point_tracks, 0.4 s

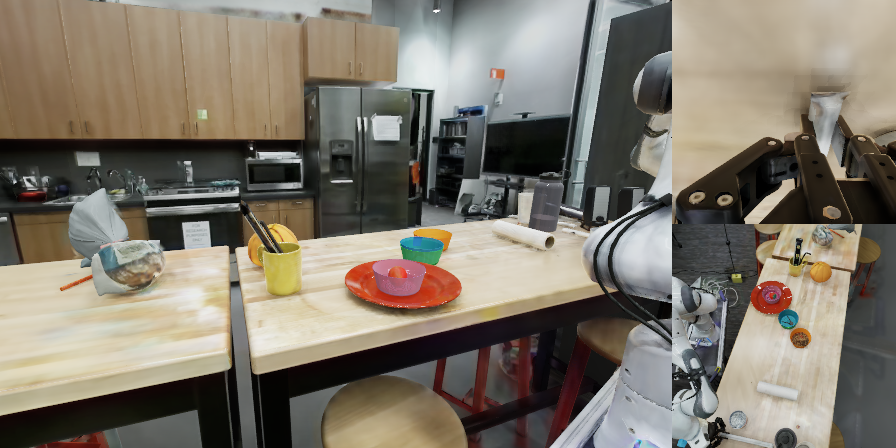R 916 64 996, -14 78 61, -93 10 -34, 18. Camera 330, -1 -97 -24
0: (665.8, 213.5, 0.922)
1: (639.8, 244.0, 1.002)
2: (632.0, 245.6, 0.989)

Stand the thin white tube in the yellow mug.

0: (668.1, 204.8, 0.911)
1: (642.2, 236.7, 0.990)
2: (634.2, 238.1, 0.977)
